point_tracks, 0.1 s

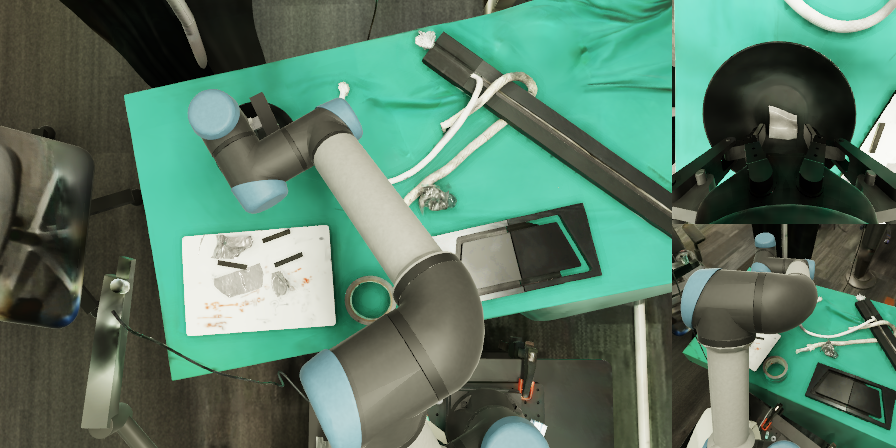R -168 -139 1214, 6 10 99, 43 90 -11, 55. Camera 1218, -1 -10 -99
0: (236.9, 139.1, 1.095)
1: (242.6, 136.6, 1.218)
2: (258.2, 170.2, 1.210)

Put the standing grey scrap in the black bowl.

0: (231.5, 141.2, 1.037)
1: (241.8, 144.3, 1.159)
2: (250.5, 166.5, 1.154)
